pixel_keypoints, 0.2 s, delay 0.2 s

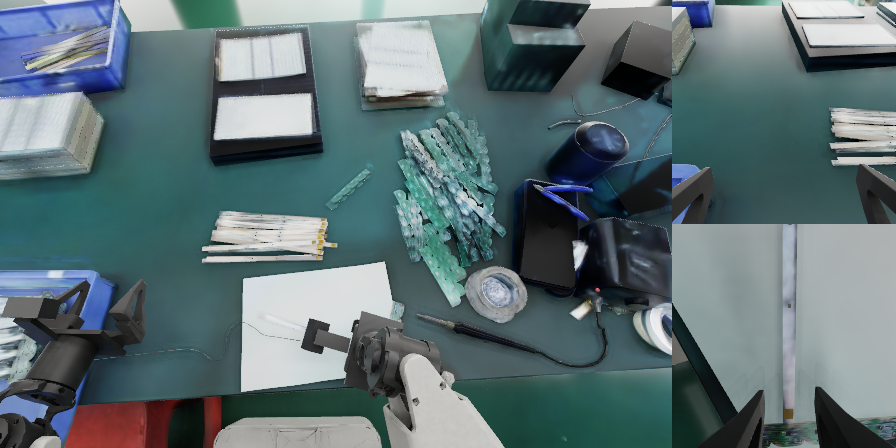R 44 210 542, -14 28 95, 27 -91 31, 31. L -347 100 494, 3 -70 71, 100 1 -4, 89. Camera 624, 0 -42 -91

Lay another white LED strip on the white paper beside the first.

R518647497500669499507616500 L228714504
